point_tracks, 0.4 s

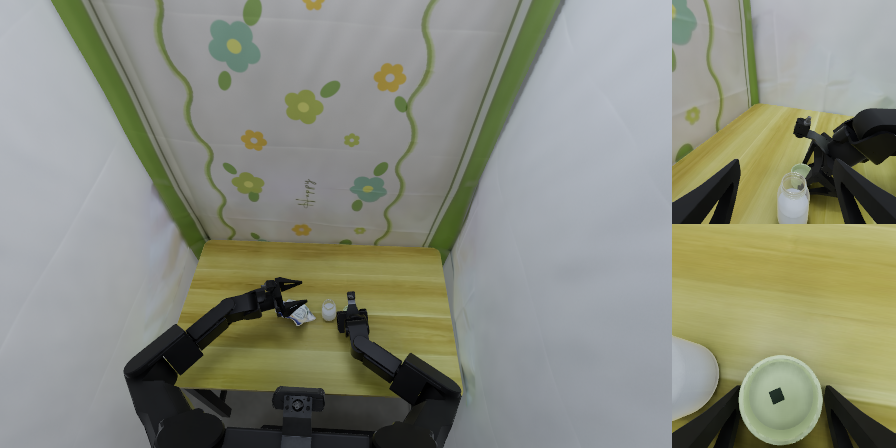R 51 333 1270, -9 -1 100, 99 -9 8, 59. L -112 220 1119, 96 -22 20, 29 75 -59, 66. Camera 1219, 1 -62 -78
0: (354.6, 324.9, 1.151)
1: (339.4, 316.1, 1.267)
2: (360.7, 313.8, 1.274)
10: (264.0, 302.0, 1.095)
11: (304.3, 304.1, 1.093)
12: (298.1, 280.8, 1.144)

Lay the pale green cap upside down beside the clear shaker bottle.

0: (355.6, 326.8, 1.123)
1: (339.6, 316.8, 1.239)
2: (361.5, 314.3, 1.246)
10: (264.0, 302.0, 1.095)
11: (304.4, 304.4, 1.093)
12: (298.0, 280.6, 1.145)
